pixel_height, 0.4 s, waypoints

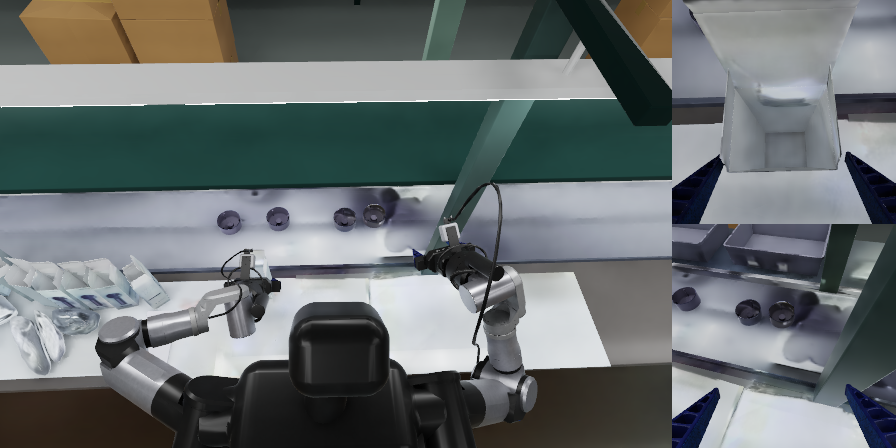R 286 976 550, -26 59 77, 95 2 30, 103. L -236 1165 530, -3 73 68, 100 1 3, 103. Camera 1321, 1 84 54, 100 -2 0

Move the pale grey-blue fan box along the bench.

L256275171467500498501
